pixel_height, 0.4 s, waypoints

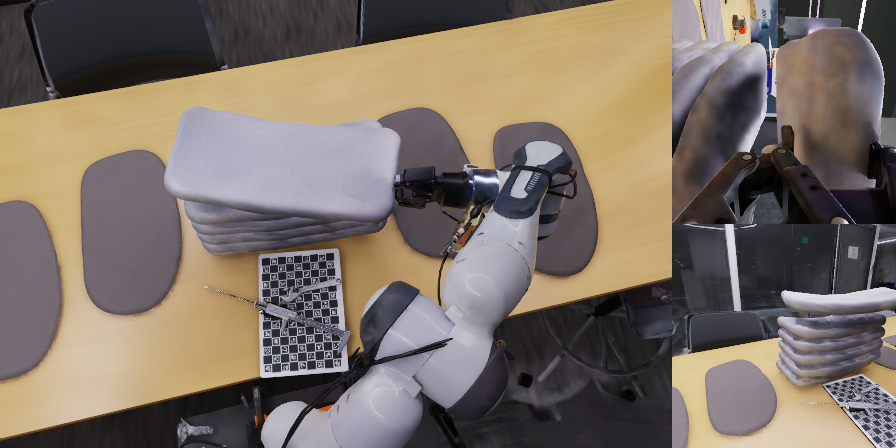R 113 958 520, -100 2 3, -2 -100 -1, 49. Camera 1299, 2 91 42, 100 -2 0

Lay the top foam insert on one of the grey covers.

R432177340507545512460
